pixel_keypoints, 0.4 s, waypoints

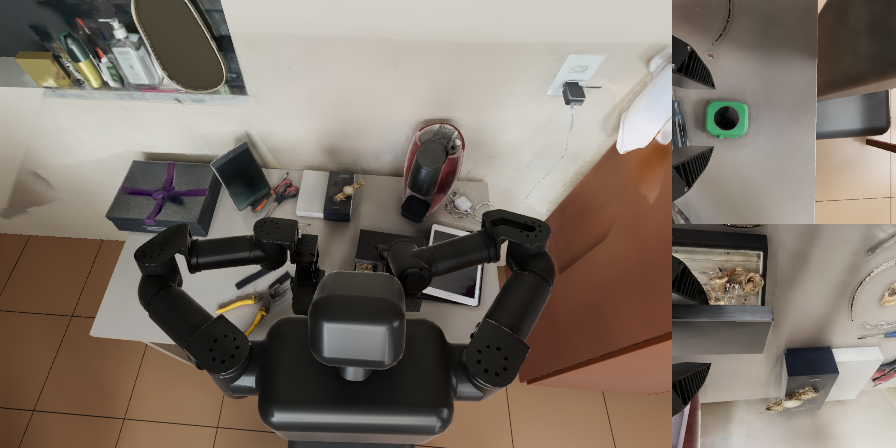R 123 97 1161, -13 -35 93, 10 -93 -34, 46. L -70 235 1135, 0 69 72, -100 -7 7, 49. Camera 1174, -2 -48 -88

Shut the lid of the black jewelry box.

R550595523539578519541553523 L474585500463620500488623500
